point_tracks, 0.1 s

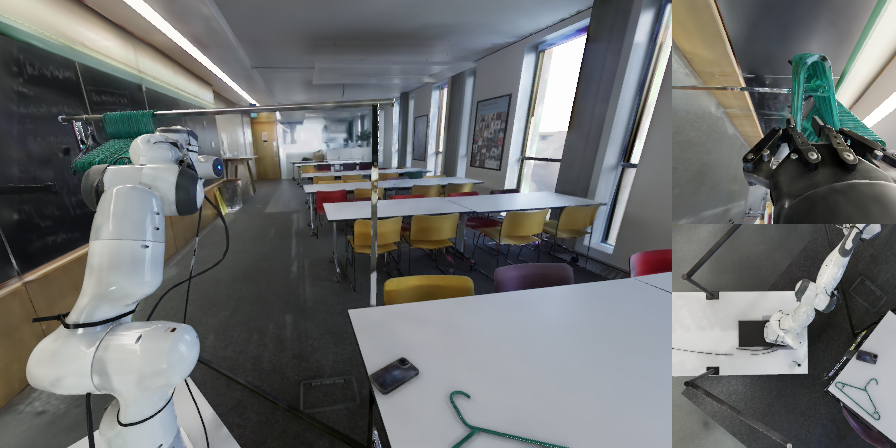R -744 -234 1125, -93 -7 37, -4 -95 -30, 35. Camera 721, -3 -96 -29
0: (176.4, 167.2, 1.080)
1: (157.3, 174.1, 1.133)
2: (154.1, 160.5, 1.116)

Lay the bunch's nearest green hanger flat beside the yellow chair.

0: (172.0, 168.5, 1.081)
1: (153.6, 174.9, 1.135)
2: (150.2, 161.4, 1.117)
